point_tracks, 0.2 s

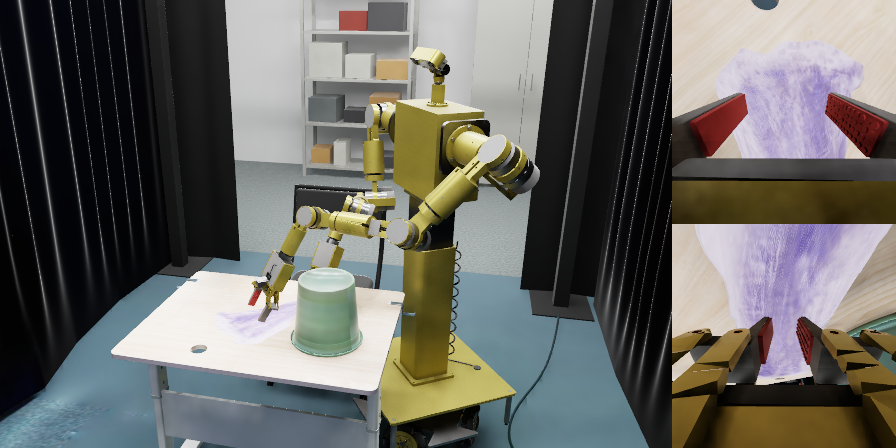R -84 256 2024, -35 93 -9, 67 18 -72, 27. L -249 276 1868, -46 86 21, -46 -43 77, 81. Camera 959, 0 -94 -34
0: (323.6, 266.5, 2.035)
1: (306.6, 298.0, 2.041)
2: (315.5, 301.8, 2.008)
10: (272.9, 280.3, 1.843)
11: (250.3, 304.1, 1.907)
12: (261.9, 321.8, 1.829)

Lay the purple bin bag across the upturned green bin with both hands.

0: (323.7, 266.5, 2.035)
1: (309.2, 299.1, 2.031)
2: (313.0, 300.7, 2.017)
10: (278.7, 285.2, 1.891)
11: (256.8, 307.2, 1.960)
12: (265.5, 325.2, 1.876)
